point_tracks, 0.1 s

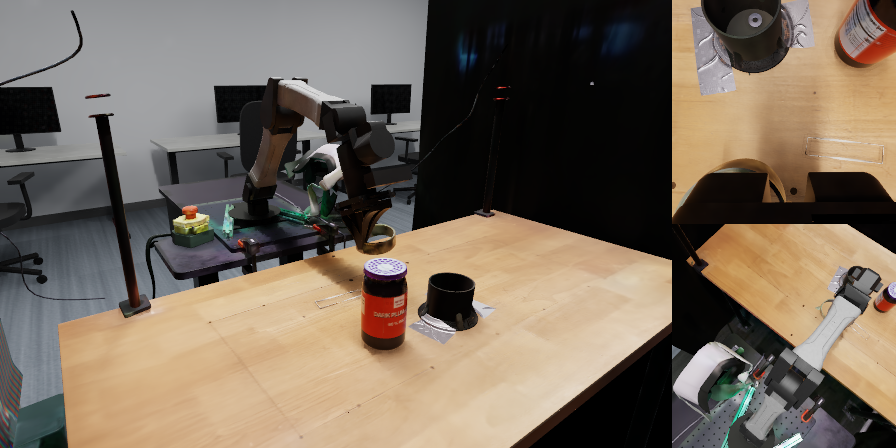R 50 39 848, 24 97 0, -80 19 -56, 2. Camera 400, 0 -95 -33
0: (346.3, 186.2, 0.848)
1: (364.5, 242.1, 0.854)
2: (356.1, 244.5, 0.841)

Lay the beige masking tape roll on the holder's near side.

0: (361.7, 200.4, 0.842)
1: (379.5, 256.8, 0.848)
2: (372.2, 259.2, 0.836)
